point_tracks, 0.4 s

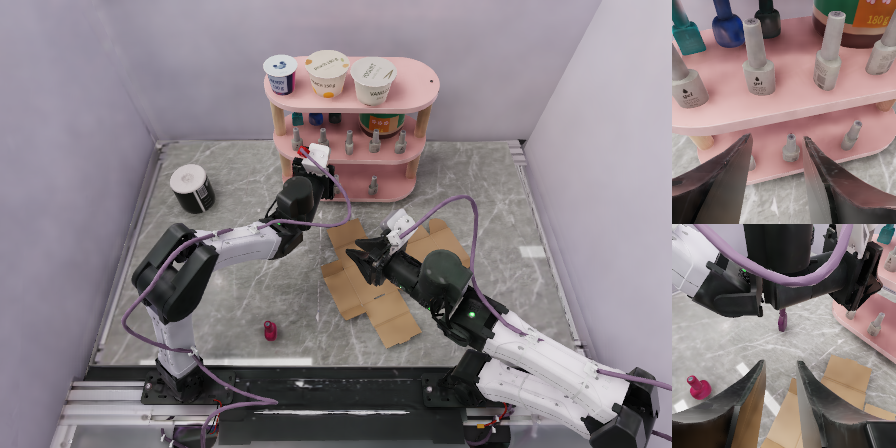R 37 43 781, -75 -54 38, 66 -63 41, 27. L -33 -135 988, 25 -80 54, 97 22 -13, 42. Camera 966, 0 -54 -84
0: (407.3, 284.1, 0.735)
1: (347.8, 254.6, 0.771)
2: (363.5, 238.6, 0.790)
10: (307.8, 206.6, 0.923)
11: (334.7, 170.4, 0.984)
12: (310.0, 165.2, 0.992)

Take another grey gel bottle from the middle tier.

0: (407.3, 284.1, 0.735)
1: (347.9, 254.5, 0.771)
2: (363.4, 238.6, 0.790)
10: (307.6, 198.6, 0.918)
11: (331.6, 159.1, 0.974)
12: (305.9, 155.4, 0.980)
